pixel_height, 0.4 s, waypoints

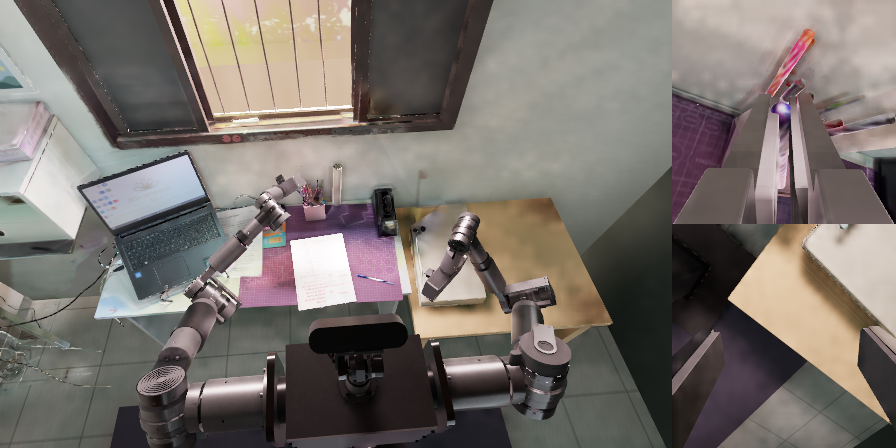R 309 1169 527, 0 100 0, 70 0 72, 52. L -180 1105 928, 19 65 74, 84 -50 23, 3. Camera 1314, -1 83 56, 100 2 0

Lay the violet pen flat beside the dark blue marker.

R436292146500500500499 L282175296495497495497
